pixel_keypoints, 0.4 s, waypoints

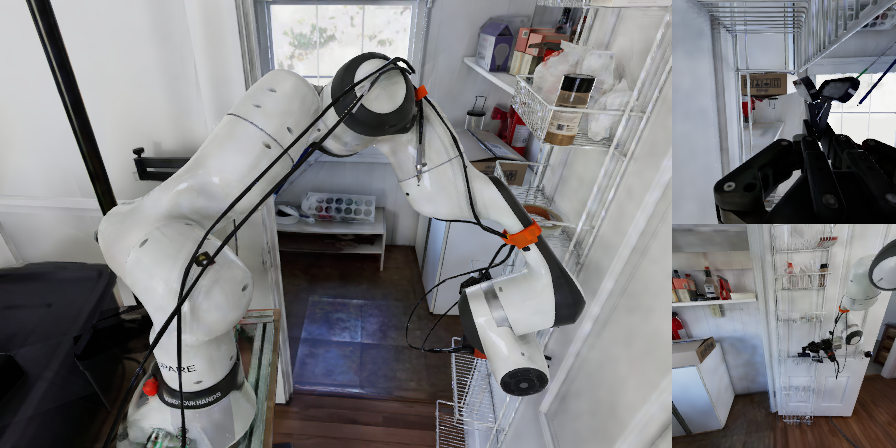R 356 127 870, 20 -33 92, -98 -12 17, 12. Camera 631, 1 -85 -53

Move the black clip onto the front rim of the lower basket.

R656627508650587508642585506
